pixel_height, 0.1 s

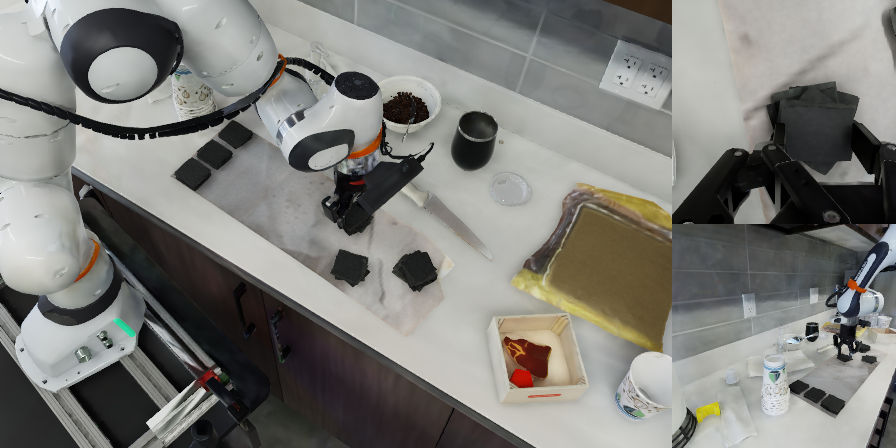R 30 1021 725, 0 100 0, -71 0 -71, 52. Camera 1043, 0 82 57, 100 0 0

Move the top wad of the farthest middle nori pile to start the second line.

R343206038500516500459
